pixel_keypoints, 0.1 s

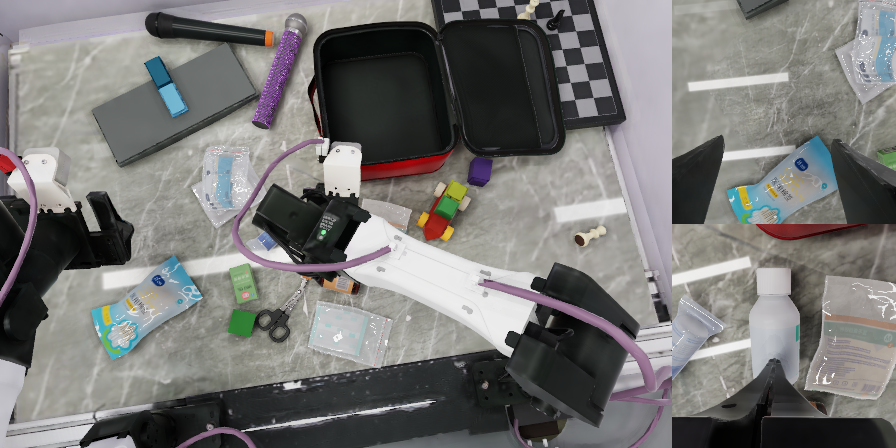R -1 -2 714, 8 -34 94, 100 6 -6, 0. L -345 4 619, -3 -52 85, 100 -5 0, 85. Camera 767, -1 -20 -98

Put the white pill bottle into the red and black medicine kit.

R493541500481496502517500498 L217582500
